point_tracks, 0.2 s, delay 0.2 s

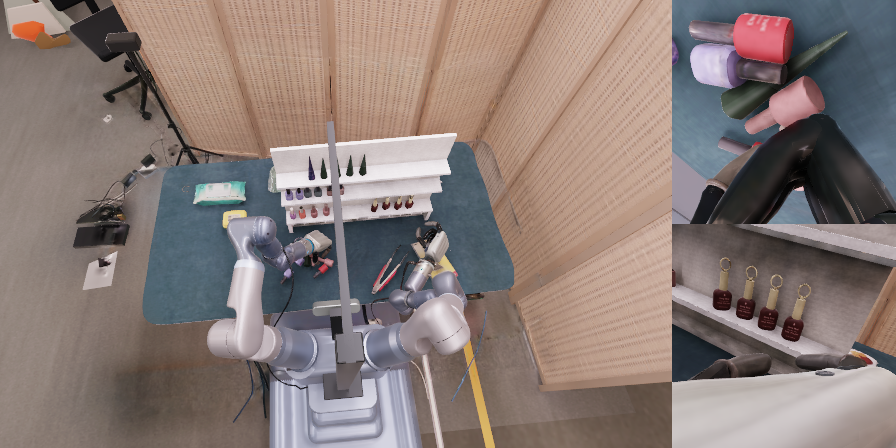R 323 10 1322, -49 -77 42, 84 -54 -1, 21, tips -11 94 114, -30 115 140, -36 77 107, -45 70 82, -59 66 70. L -58 135 1353, 11 76 64, 54 -58 60, 27, tips 0 91 116, 17 117 145, 21 79 91, 37 76 80, 50 77 62. Camera 1289, 0 -46 -89
0: (442.6, 252.6, 1.272)
1: (418.3, 229.7, 1.322)
2: (427.6, 223.8, 1.322)
3: (-0.011, 0.094, 0.114)
4: (-0.030, 0.115, 0.140)
5: (-0.036, 0.077, 0.107)
6: (-0.045, 0.070, 0.082)
7: (-0.059, 0.066, 0.070)
10: (316.1, 236.0, 1.276)
11: (324.2, 255.4, 1.367)
12: (317.1, 263.4, 1.339)
13: (0.000, 0.091, 0.116)
14: (0.017, 0.117, 0.145)
15: (0.021, 0.079, 0.091)
16: (0.037, 0.076, 0.080)
17: (0.050, 0.077, 0.062)

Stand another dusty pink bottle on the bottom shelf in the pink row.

0: (442.6, 252.6, 1.272)
1: (417.5, 230.2, 1.322)
2: (428.3, 223.3, 1.322)
3: (-0.011, 0.094, 0.113)
4: (-0.030, 0.114, 0.139)
7: (-0.059, 0.066, 0.069)
10: (316.5, 237.4, 1.288)
11: (324.7, 256.3, 1.379)
12: (317.4, 264.6, 1.350)
13: (0.000, 0.091, 0.115)
